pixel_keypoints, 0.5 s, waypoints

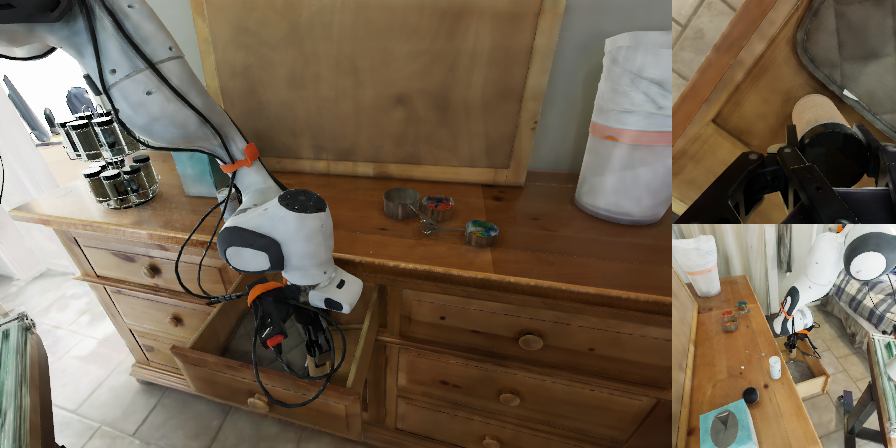R -39 256 655, 3 84 53, -37 -49 79, 44. Camera 402, -7 -84 -53

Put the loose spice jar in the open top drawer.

R480644520488711543483696494
